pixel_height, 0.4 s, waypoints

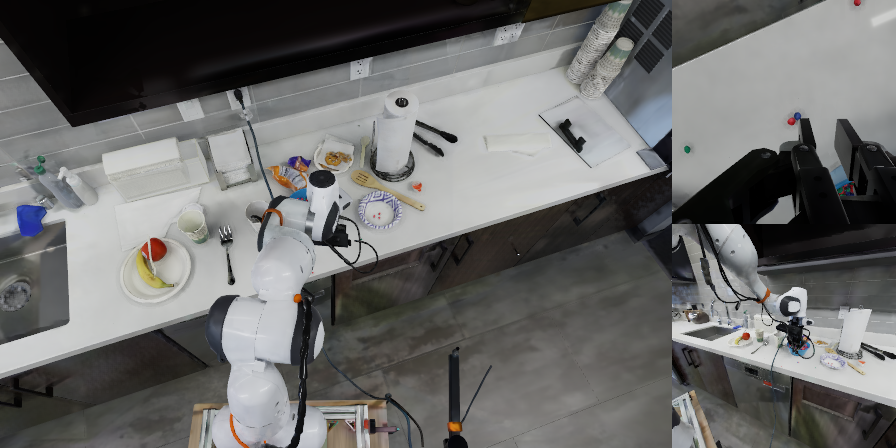R -31 1269 613, 1 100 -3, -100 2 9, 21. Camera 1360, 0 88 47, 100 0 0

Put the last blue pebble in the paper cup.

R329248013504514501499
